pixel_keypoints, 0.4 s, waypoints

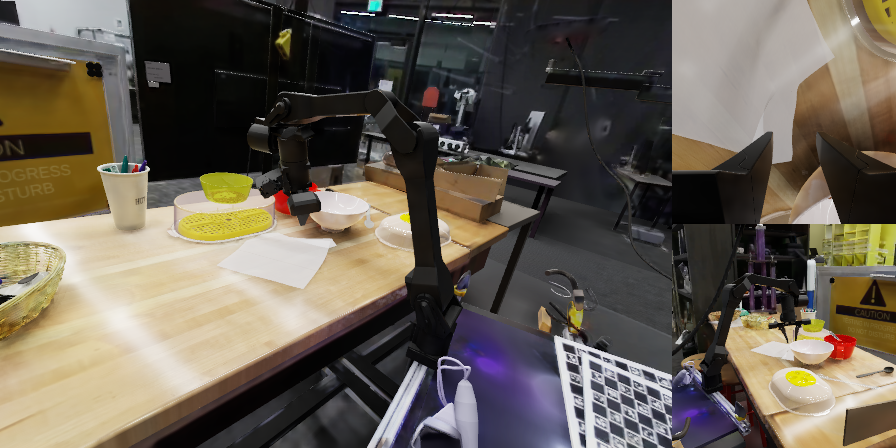R -81 -16 751, 3 84 54, -28 -51 81, 30. Camera 337, 13 -92 -37

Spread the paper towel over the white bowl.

R460444532468521528463503533
